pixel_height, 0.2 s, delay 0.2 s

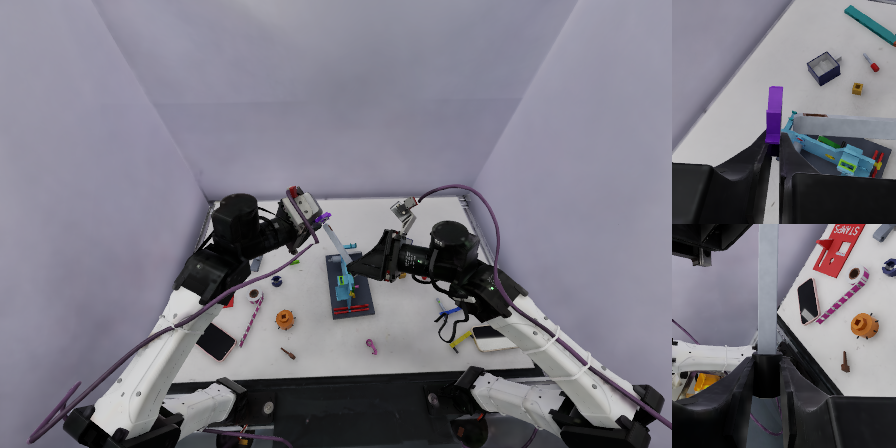R 41 493 274, -91 22 36, 38 78 50, 20. L -44 467 367, 77 22 60, 53 28 -80, 7. Camera 878, 0 79 62, 100 0 0

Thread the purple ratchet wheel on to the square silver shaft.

R356266386500500500487 L318224411499502502493
